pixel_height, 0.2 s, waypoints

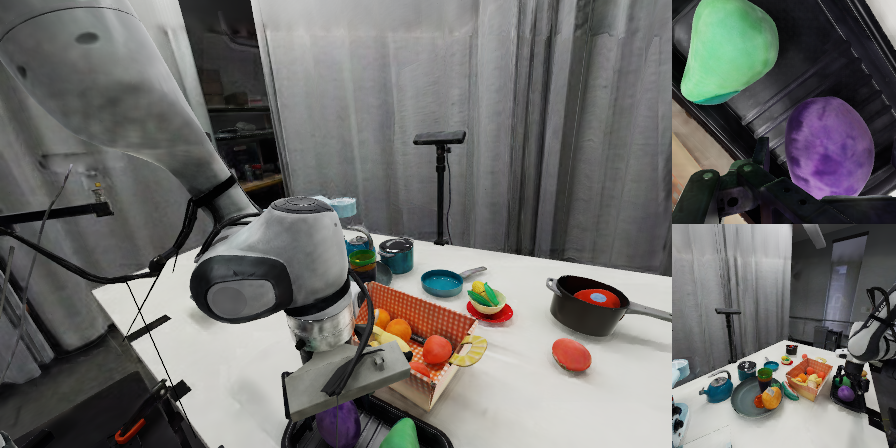R -57 418 307, -2 100 1, -96 -1 -28, 88. Camera 474, -5 32 95, 99 14 0

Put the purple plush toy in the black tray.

R333389113499500499501
